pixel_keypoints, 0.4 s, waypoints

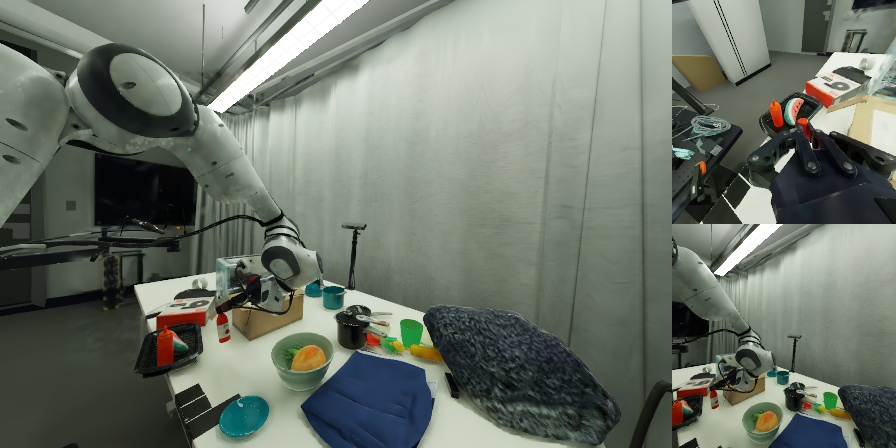R -352 261 643, -89 44 12, 17 8 98, 13. Camera 449, 3 -100 -4

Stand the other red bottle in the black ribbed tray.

R396623438357634463364630445
